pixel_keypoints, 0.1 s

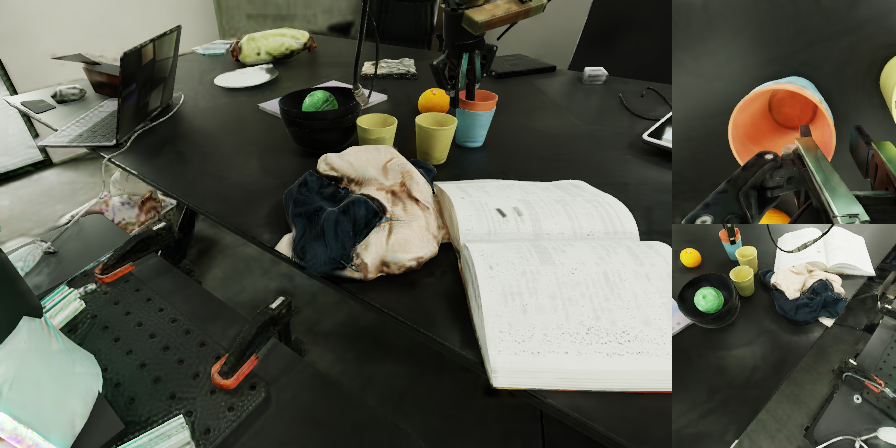R 249 -246 782, 16 78 61, -90 37 -23, 33. Camera 371, -3 -81 -59

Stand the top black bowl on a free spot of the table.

R627216498636307501611320499
